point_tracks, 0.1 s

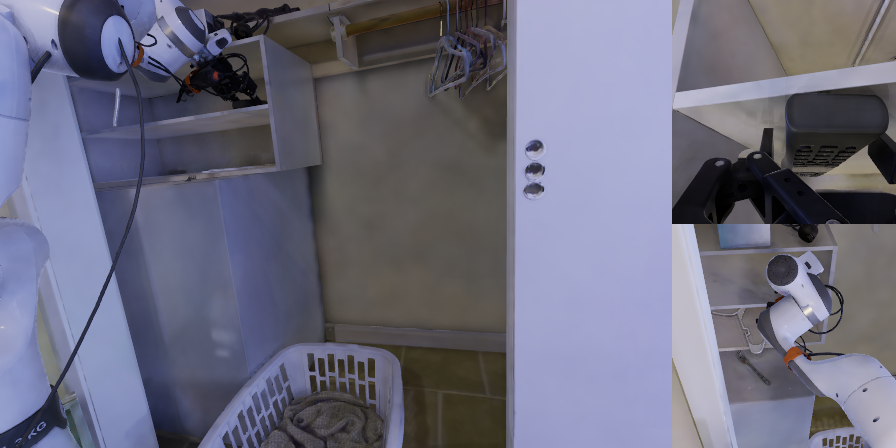R -270 -374 1027, 47 48 74, -83 -3 55, 71. Camera 835, -10 -97 -20
0: (222.2, 73.2, 0.938)
1: (260.3, 102.1, 1.002)
2: (240.2, 107.0, 1.052)

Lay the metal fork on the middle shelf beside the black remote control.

0: (212.4, 56.7, 0.907)
1: (251.9, 88.0, 0.973)
2: (231.2, 93.7, 1.020)
